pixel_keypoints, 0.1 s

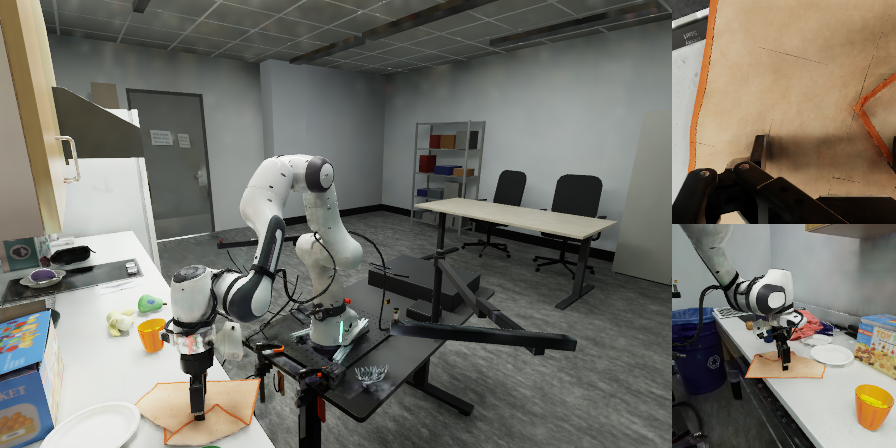R -324 440 820, -2 98 21, 32 21 -92, 88. Camera 622, 0 -97 -23

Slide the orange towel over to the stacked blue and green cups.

R369724468375767470370816473
